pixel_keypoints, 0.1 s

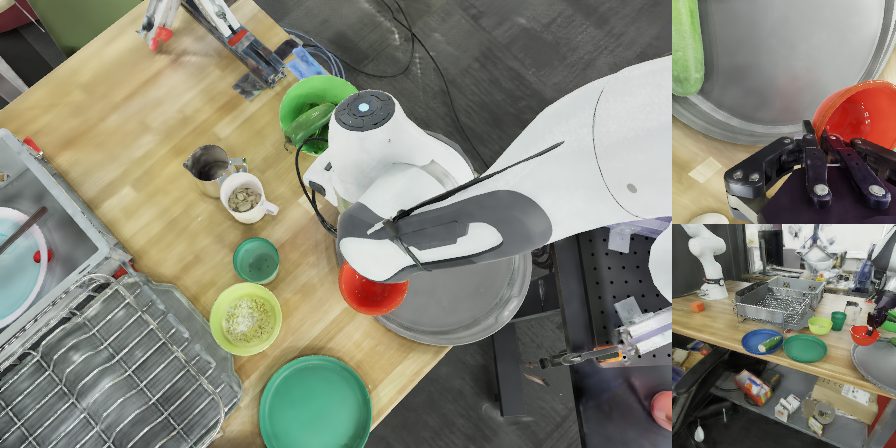R 52 50 883, 7 52 85, 16 84 -53, 7. Camera 945, 0 -25 -97

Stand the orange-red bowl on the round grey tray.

R562463505559518502561533506
